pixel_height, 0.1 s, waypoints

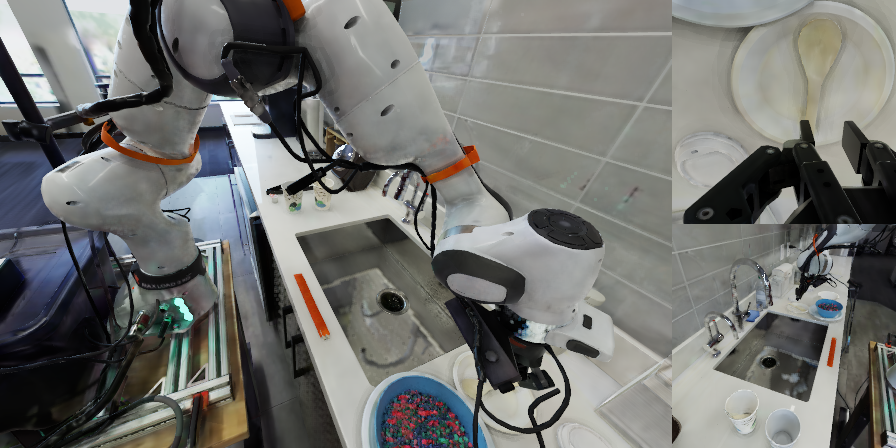R 350 482 248, 25 97 3, -12 0 99, 29. Camera 746, 3 57 82, 100 -5 0

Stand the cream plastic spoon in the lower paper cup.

R508368264500500500501
